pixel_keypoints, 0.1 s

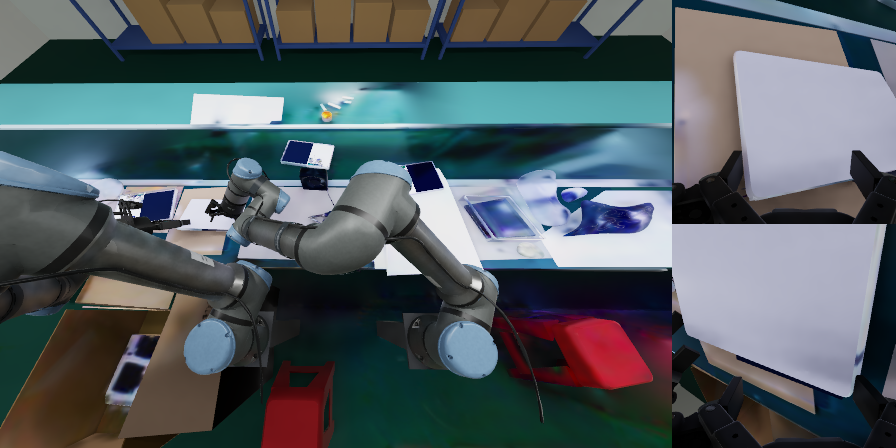R -446 2 794, -58 57 59, 82 34 47, 88. L -619 -8 807, 43 -15 89, 90 -1 -44, 88. Camera 771, -1 -42 -91

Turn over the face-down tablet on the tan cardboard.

R397471489373492489403505490 L311502493357496494342496494
